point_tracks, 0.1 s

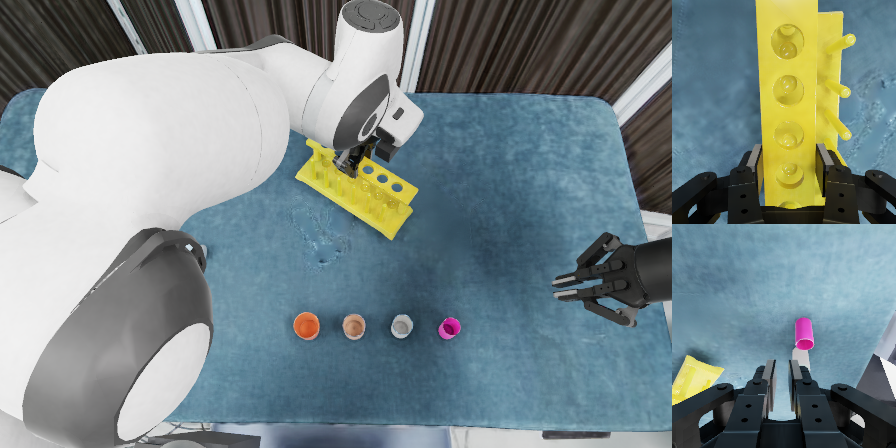R 339 94 655, -54 29 79, -4 93 -37, 11. L 43 -114 824, 0 40 92, -59 74 -32, 37. Camera 849, -2 -39 -92
0: (659.4, 271.0, 0.560)
1: (566.5, 277.7, 0.660)
2: (569.7, 298.7, 0.649)
10: (362.5, 122.2, 0.714)
11: (350.4, 172.7, 0.815)
12: (368.0, 151.1, 0.833)

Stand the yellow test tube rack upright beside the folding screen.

0: (681.9, 267.6, 0.563)
1: (585.3, 277.1, 0.661)
2: (589.6, 297.9, 0.649)
10: (381.1, 132.5, 0.704)
11: (373.8, 175.0, 0.811)
12: (378.4, 166.4, 0.817)
